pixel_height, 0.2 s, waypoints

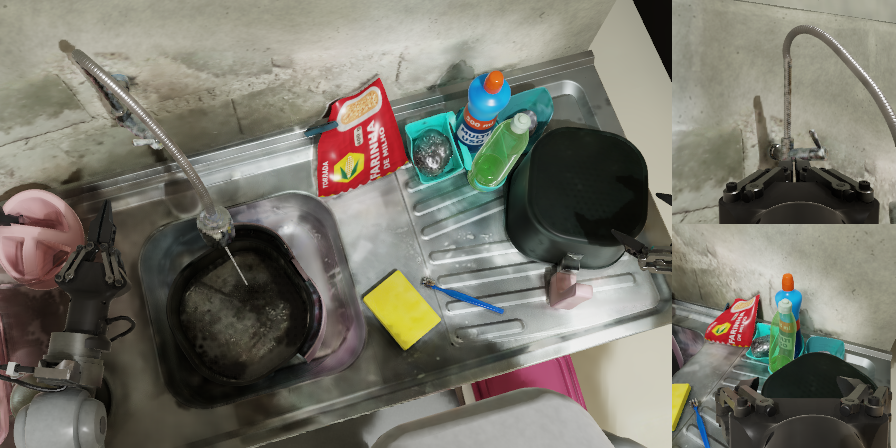R 433 959 305, -49 59 64, 79 -1 61, 89. L -305 884 292, 8 -2 100, 100 -1 -8, 5. Camera 1238, 0 96 29, 100 0 0

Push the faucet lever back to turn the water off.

L102197365500500500495
